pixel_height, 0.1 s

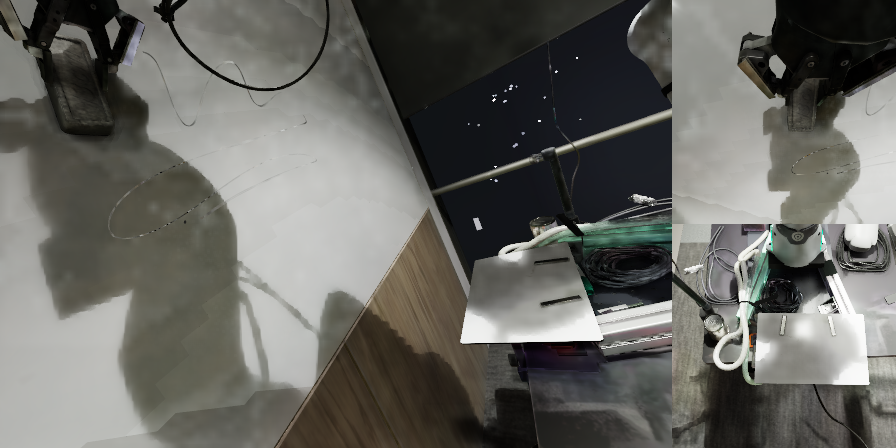R -250 -257 383, -74 60 29, 49 20 85, 50. Camera 437, -9 17 98, 89 45 0

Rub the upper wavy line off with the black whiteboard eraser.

R055074698500501502460
